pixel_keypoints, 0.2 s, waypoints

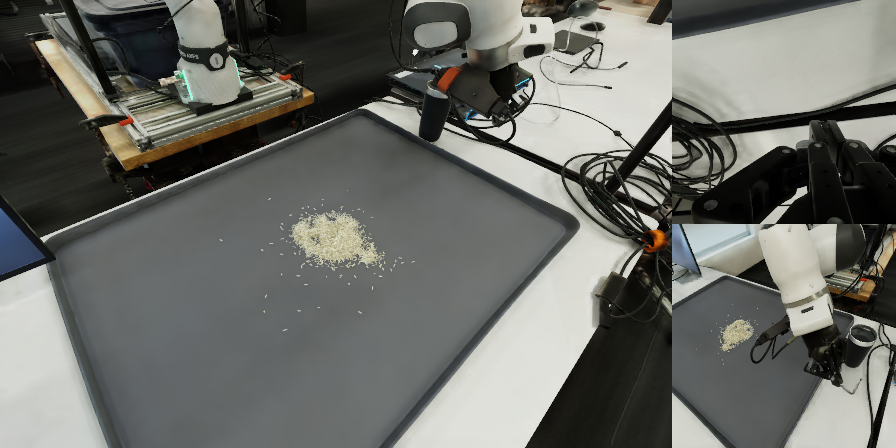R 356 -229 716, 43 44 79, -49 -61 61, 8. Camera 454, 3 -70 -72

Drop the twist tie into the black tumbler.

R664229461666314464658308459
